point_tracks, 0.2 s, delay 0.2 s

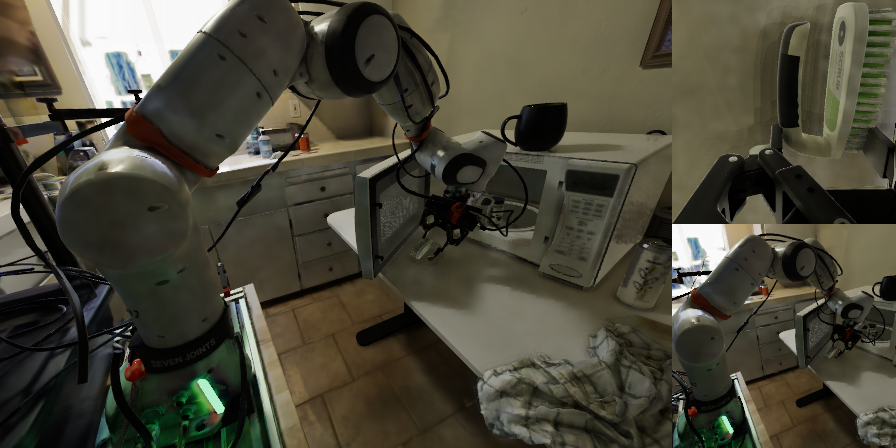R 307 61 841, -21 78 59, -76 -50 40, 62. Camera 468, -9 -91 -41
0: (451.0, 212.6, 0.770)
1: (445.6, 250.4, 0.824)
2: (421.9, 236.6, 0.857)

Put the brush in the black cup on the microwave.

0: (458.0, 176.0, 0.681)
1: (449.0, 215.0, 0.754)
2: (435.0, 209.1, 0.770)
